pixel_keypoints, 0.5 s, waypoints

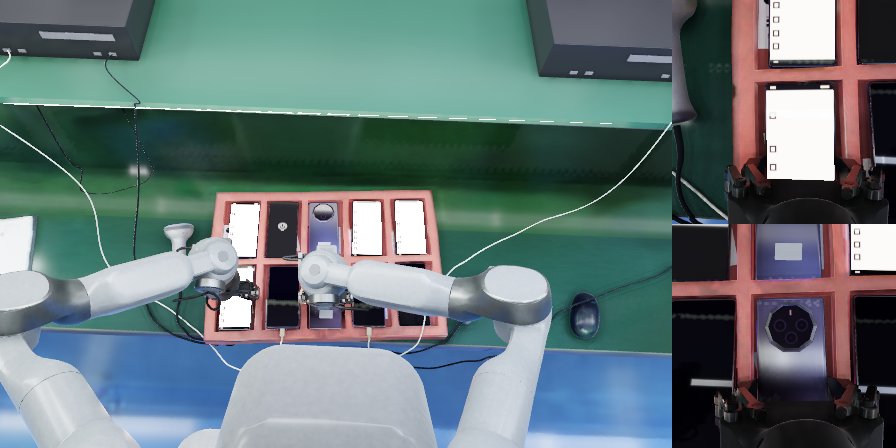R -25 188 1353, -2 30 95, 100 -1 3, 80. L -239 180 1353, -2 34 94, 100 1 2, 78. Camera 1314, 1 -47 -88

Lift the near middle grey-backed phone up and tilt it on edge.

R490602500477617501502616500 L394594499413610500390611500
